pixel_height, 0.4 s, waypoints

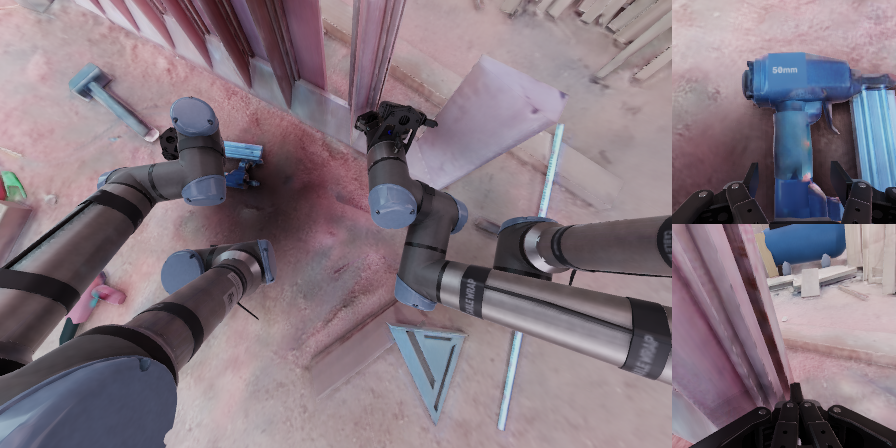R 99 503 335, 4 46 89, 97 20 -14, 0. L -391 664 236, -38 92 -2, 14 8 99, 71. Camera 740, -2 99 11, 100 2 0

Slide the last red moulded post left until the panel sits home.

R373107237502495502500 L217173076500500500501
